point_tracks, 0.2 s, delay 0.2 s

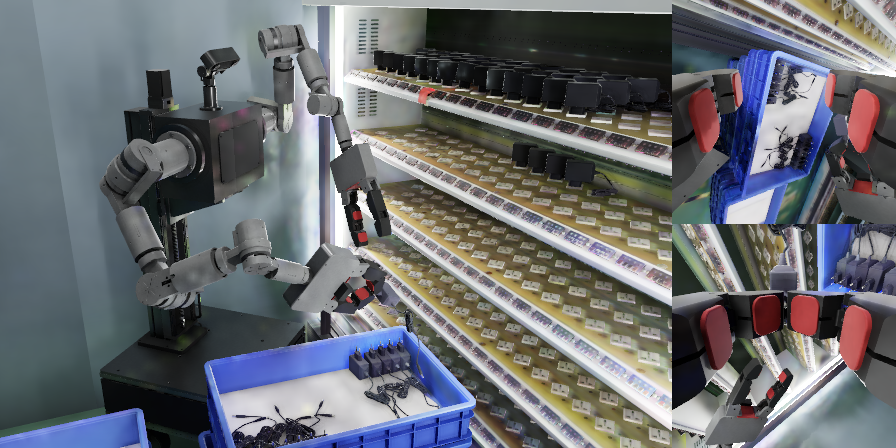R 104 180 1661, 61 21 77, -60 75 27, 2. L 115 41 1941, 27 95 -16, 47 -27 -84, 106. Camera 1076, 0 -94 -34
0: (348.2, 284.8, 1.568)
1: (377.0, 287.9, 1.658)
2: (372.0, 293.7, 1.663)
10: (362.0, 201.1, 1.960)
11: (383.1, 231.9, 1.888)
12: (362.4, 242.0, 1.994)

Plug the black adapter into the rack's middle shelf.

0: (352.3, 286.0, 1.546)
1: (384.5, 277.1, 1.628)
2: (380.7, 282.3, 1.638)
10: (362.5, 213.0, 1.877)
11: (388.1, 238.8, 1.790)
12: (366.2, 257.1, 1.885)
